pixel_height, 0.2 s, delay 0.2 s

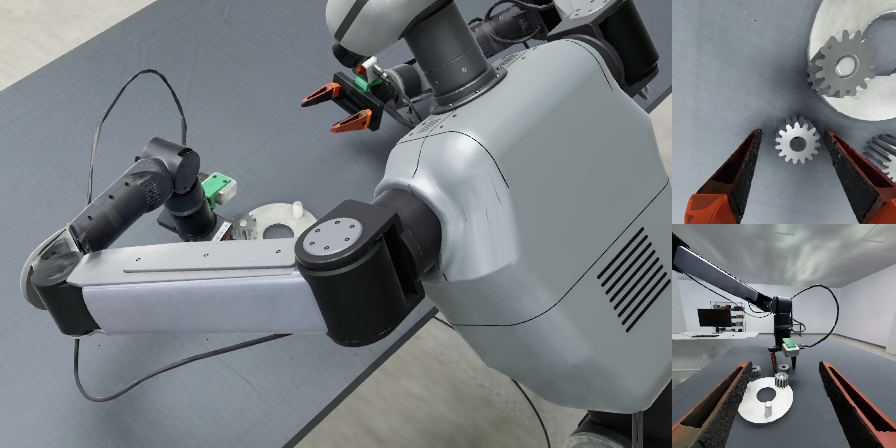R -19 1067 1145, -74 -22 -64, -65 0 76, 63. L -206 1198 985, 9 98 18, 87 1 -50, 63. Camera 1218, 0 76 65, 100 0 0

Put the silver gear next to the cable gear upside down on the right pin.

R324117150500500500501 L205249017500501500501
